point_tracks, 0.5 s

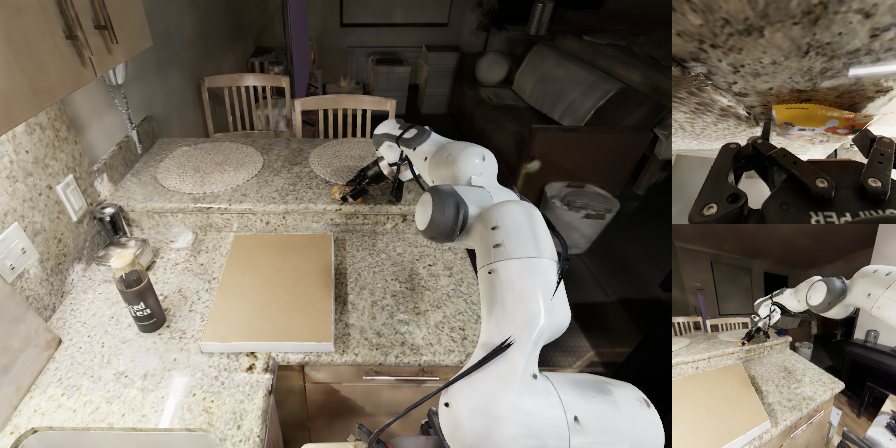R 29 -104 1239, -73 43 53, -21 61 -77, 86. Camera 807, 0 -79 -62
0: (373.1, 174.8, 1.175)
1: (347.7, 184.3, 1.280)
2: (341.7, 201.6, 1.199)

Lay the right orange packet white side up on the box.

0: (373.3, 174.2, 1.172)
1: (346.7, 188.0, 1.258)
2: (343.5, 197.3, 1.214)
